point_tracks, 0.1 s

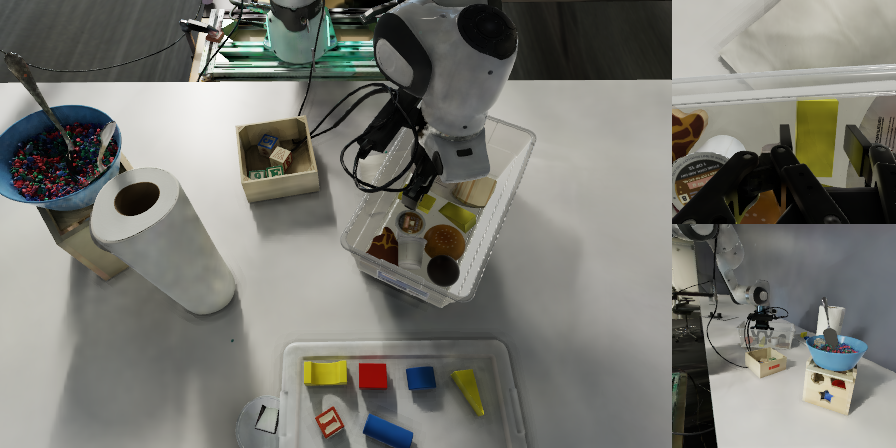R 146 -51 763, -5 46 89, 54 -74 41, 45. Camera 670, -1 -48 -88
0: (435.1, 154.3, 0.657)
1: (409.6, 208.2, 0.750)
2: (426.3, 182.3, 0.777)

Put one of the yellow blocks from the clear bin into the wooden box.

0: (435.5, 155.1, 0.657)
1: (409.7, 209.2, 0.749)
2: (426.6, 183.2, 0.776)
